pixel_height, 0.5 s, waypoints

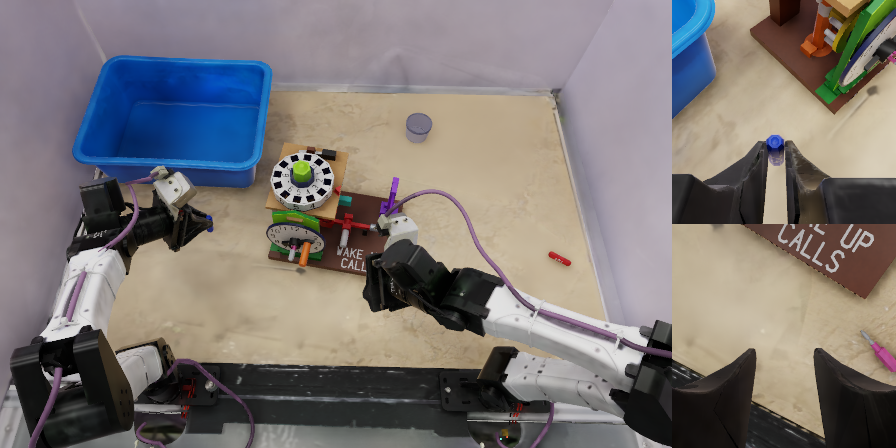R 91 852 321, -40 74 54, 91 23 35, 42. L -237 817 446, 73 39 56, 61 0 -79, 13. Camera 963, 1 88 47, 100 -2 0

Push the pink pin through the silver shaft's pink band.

R404297102427598540501 L205219146500500500487
